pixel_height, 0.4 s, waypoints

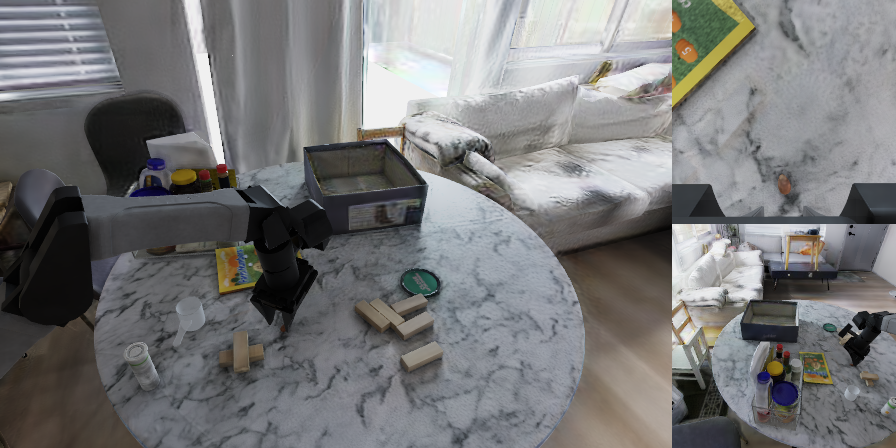R -101 548 460, 6 97 22, 91 3 -41, 34. Camera 583, 0 58 82, 100 -1 0

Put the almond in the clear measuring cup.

R284326012503481497501
